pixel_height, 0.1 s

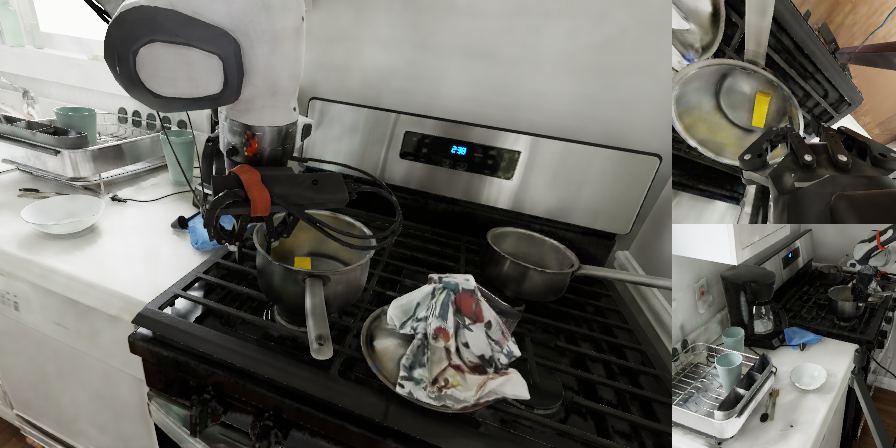R -94 291 444, -6 98 17, -93 0 -37, 37. Camera 408, 5 46 89, 99 -11 0

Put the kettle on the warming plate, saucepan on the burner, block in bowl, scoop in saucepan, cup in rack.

R264231152496504502511
